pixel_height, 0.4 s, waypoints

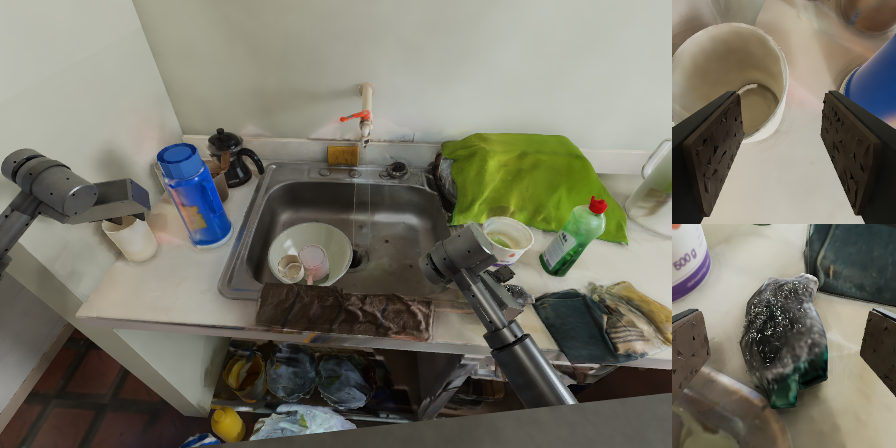R 362 605 389, 71 65 27, 36 -1 -93, 77. L -476 502 526, -15 83 53, 96 0 27, 39. Base. Head -6 45. Camera 657, -1 71 70, 100 1 0

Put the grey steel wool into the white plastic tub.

R503296022501500499501 L130217154500500500501 B500500500 E500500
